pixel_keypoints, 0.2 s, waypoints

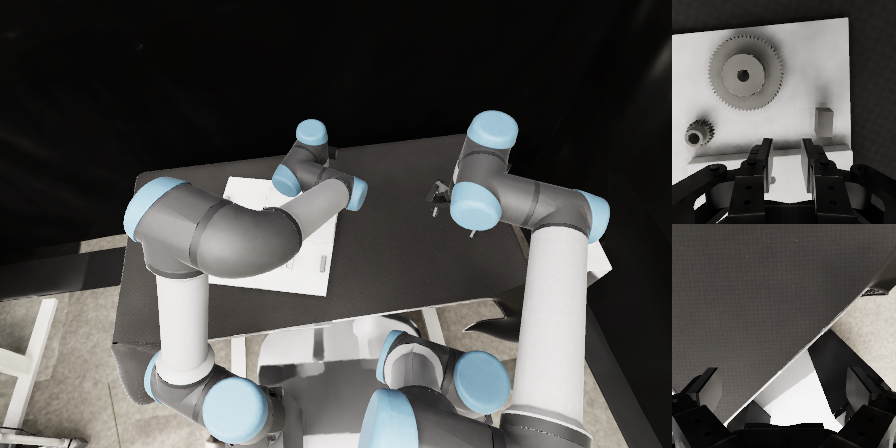R 267 -4 904, 3 53 85, 80 50 -34, 85. L -53 -80 1238, 2 51 86, 98 18 -13, 21. Camera 1085, -2 -51 -86

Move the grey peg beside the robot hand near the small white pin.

L492423509499460509489457508
